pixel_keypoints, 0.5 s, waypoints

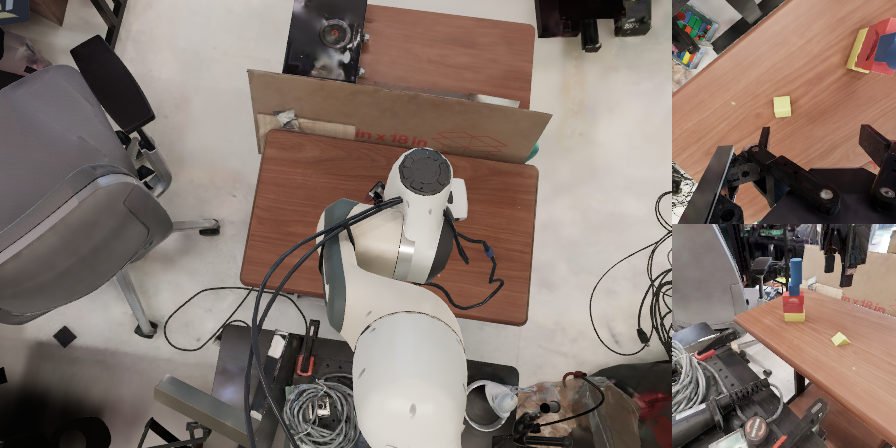R 117 2 1111, 0 21 98, -74 -66 14, 88. Camera 1239, 0 -21 -98

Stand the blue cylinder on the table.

R518461431535517438496456439
